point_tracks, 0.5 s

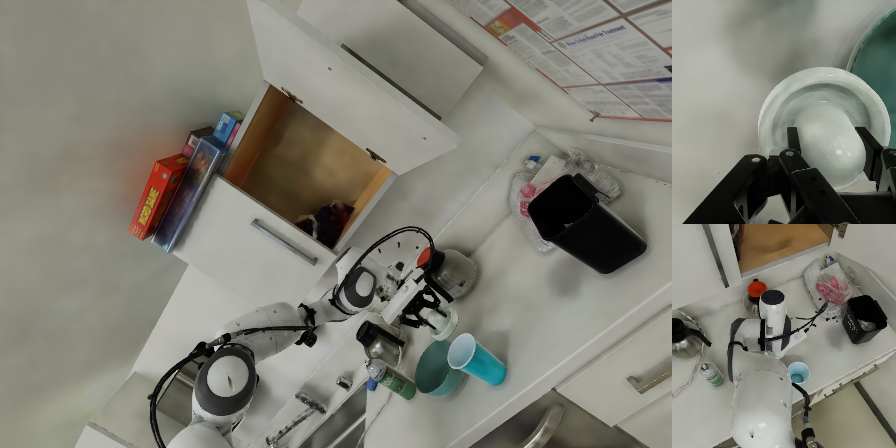R 301 283 964, 82 57 9, -57 79 22, 45. Camera 632, -82 -56 -9
0: (405.2, 297.6, 0.953)
1: (444.7, 311.7, 0.957)
2: (430.6, 327.7, 0.971)

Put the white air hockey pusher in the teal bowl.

0: (392.6, 337.9, 0.955)
1: (427.9, 356.4, 0.963)
2: (422.5, 362.4, 0.968)
